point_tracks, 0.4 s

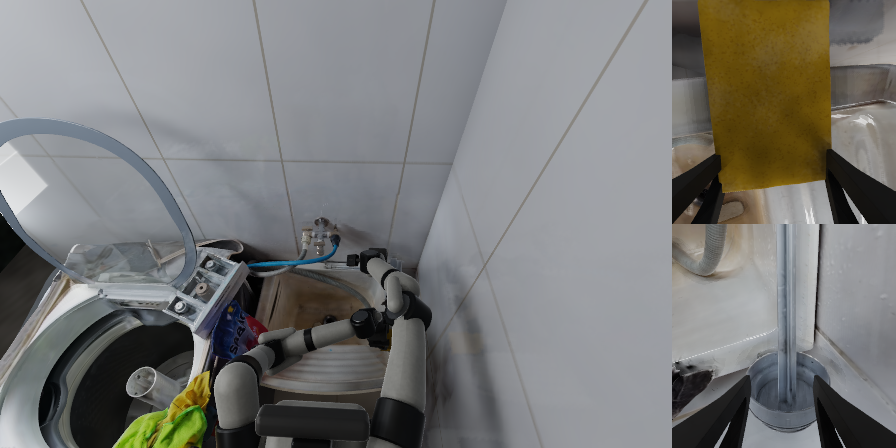R 166 166 1199, 23 35 91, 11 -94 33, 45. L 169 403 1098, 36 72 60, -12 67 -73, 64. Camera 1108, -1 -66 -75
0: (375.7, 259.8, 1.090)
1: (378.8, 275.8, 1.188)
2: (379.8, 259.1, 1.209)
10: (374.4, 320.8, 1.026)
11: (384.1, 350.5, 1.067)
12: (384.3, 327.9, 1.129)

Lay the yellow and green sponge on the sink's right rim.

0: (375.0, 259.2, 1.090)
1: (378.0, 275.3, 1.188)
2: (379.2, 258.4, 1.209)
10: (374.1, 320.4, 1.027)
11: (383.8, 349.2, 1.071)
12: (384.0, 327.8, 1.129)
